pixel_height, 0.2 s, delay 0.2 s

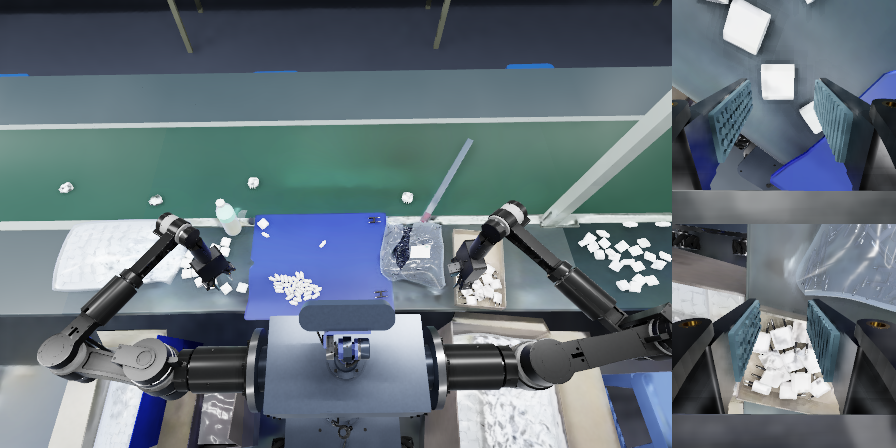R 378 1188 440, 0 100 0, -12 0 99, 33. L -404 1266 465, -1 100 0, 75 0 67, 45. Camera 1325, -1 88 48, 100 1 0

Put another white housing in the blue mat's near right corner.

R460280140499501500501 L224284046500500500503
